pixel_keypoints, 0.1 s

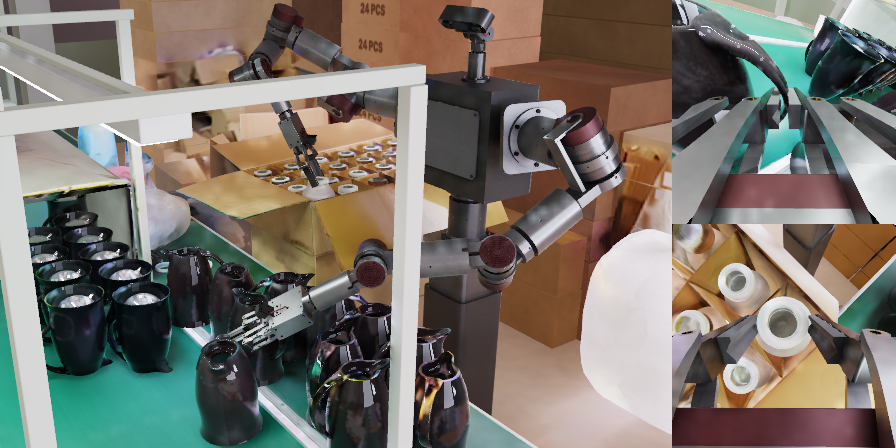R -53 -124 2218, 42 88 24, -19 34 -92, 59. L -229 252 1618, -85 45 26, -9 -62 78, 7. Camera 936, 0 -94 -34

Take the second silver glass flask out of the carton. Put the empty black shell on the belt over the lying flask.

R464353492483409483480414500 L442655496395678500393704490
